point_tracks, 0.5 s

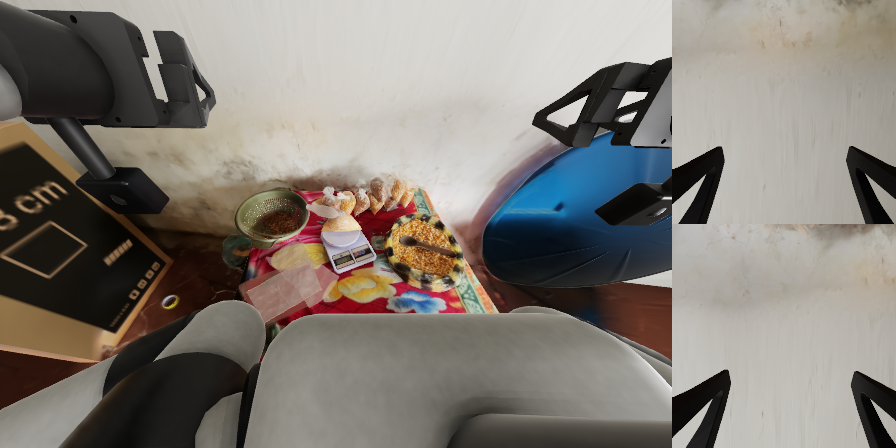R 308 -134 239, -3 -39 92, -100 0 -3, 89. L -193 -148 214, -2 -45 89, -100 0 -3, 89. Base. Camera 574, 1 -70 -72
0: (792.5, 95.9, 0.128)
1: (619.2, 119.4, 0.240)
2: (537.1, 117.5, 0.237)
10: (3.4, 60.1, 0.107)
11: (117.7, 93.7, 0.213)
12: (215.7, 95.4, 0.216)
base: (0.000, 0.000, 0.000)

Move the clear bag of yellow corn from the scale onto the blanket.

0: (793.1, 95.6, 0.128)
1: (619.2, 119.4, 0.240)
2: (537.3, 117.3, 0.237)
10: (3.5, 60.0, 0.107)
11: (117.6, 93.6, 0.213)
12: (215.7, 95.5, 0.216)
base: (0.024, 0.000, 0.000)
